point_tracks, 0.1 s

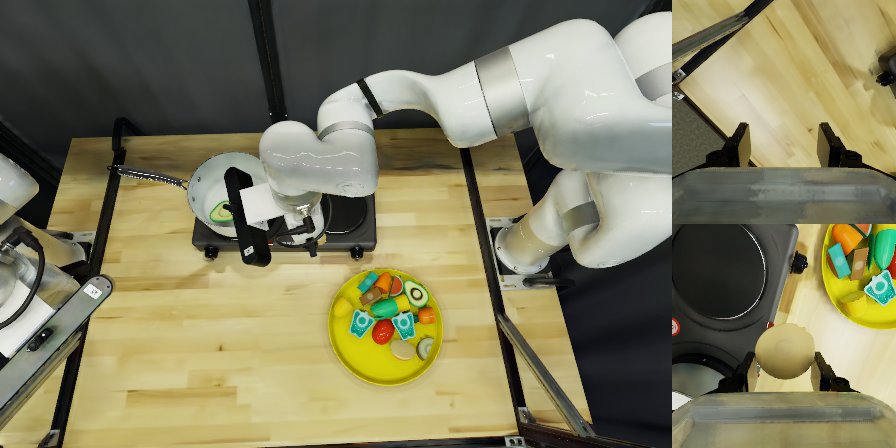R -59 18 759, 0 40 91, 29 88 -39, 52. L -399 139 592, -1 40 92, 57 -75 33, 59. Camera 886, 1 -40 -91
0: (300.4, 205.4, 0.649)
1: (301.3, 217.1, 0.773)
2: (310.7, 249.6, 0.745)
10: (13.6, 297.6, 0.482)
11: (93.1, 294.6, 0.605)
12: (52.0, 337.7, 0.579)

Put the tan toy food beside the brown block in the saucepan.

0: (272.1, 176.0, 0.646)
1: (279.8, 201.2, 0.761)
2: (282.5, 215.0, 0.749)
10: (13.7, 297.6, 0.482)
11: (93.4, 294.3, 0.605)
12: (51.8, 337.9, 0.578)
